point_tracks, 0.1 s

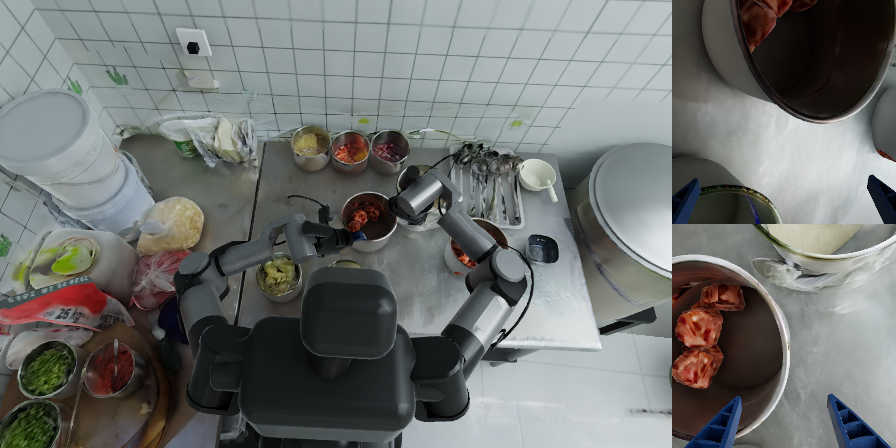R 206 -15 1251, -6 22 97, 92 39 -4, 55. L 46 69 1246, 50 10 86, 81 -40 -43, 101. Camera 1311, 0 -46 -89
0: (409.3, 209.7, 1.134)
1: (389.6, 214.7, 1.252)
2: (411.2, 223.9, 1.249)
10: (331.2, 243.5, 1.143)
11: (366.6, 238.4, 1.220)
12: (335.1, 252.5, 1.272)

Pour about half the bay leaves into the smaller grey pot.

0: (409.3, 209.8, 1.134)
1: (389.5, 214.7, 1.252)
2: (411.2, 224.0, 1.249)
10: (325.0, 246.0, 1.134)
11: (354.6, 249.4, 1.232)
12: (318.8, 258.9, 1.258)
